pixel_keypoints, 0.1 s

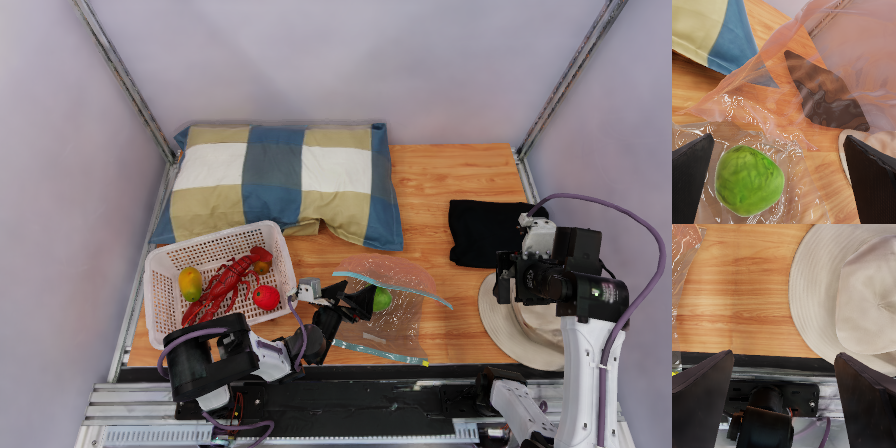R 367 133 784, -2 -2 100, 100 -5 2, 74. L 47 143 889, 42 -81 41, 66 -4 -75, 91. Camera 985, -1 -50 -87

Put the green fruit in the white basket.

R711616500654598500701594500 L501662495541594485507586496
